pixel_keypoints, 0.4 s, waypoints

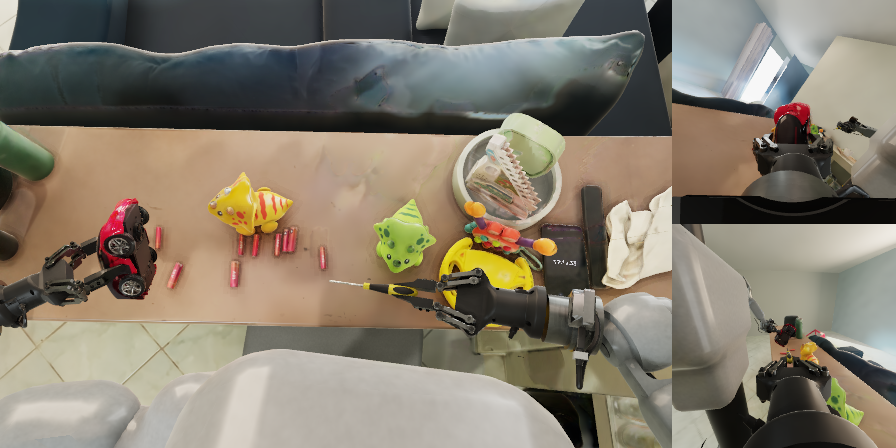R 90 95 683, -95 -12 28, 19 -94 28, 15. L -355 45 781, 87 -44 22, 44 51 -74, 88. Camera 892, 0 -28 -96

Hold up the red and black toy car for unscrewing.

R650620500562609503564590497 L211600522283564536280531499
